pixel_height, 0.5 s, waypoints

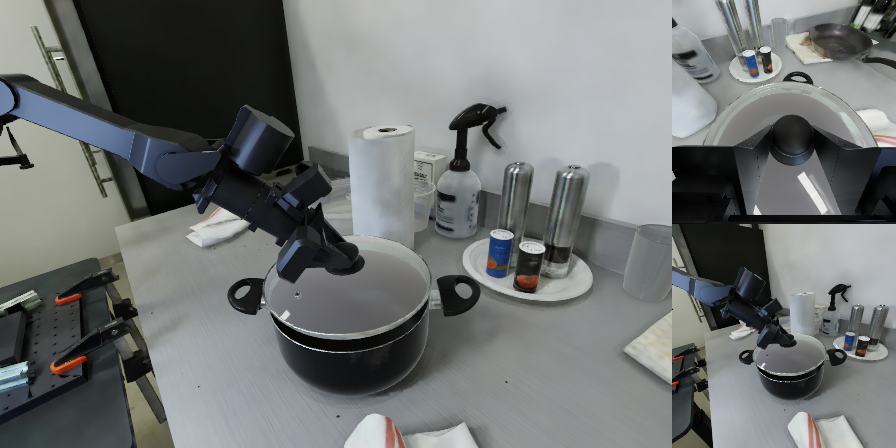R -15 249 413, 76 65 5, 7 0 -100, 41. Camera 424, -4 44 90, 100 10 0

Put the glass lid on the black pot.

R343260161501500500459
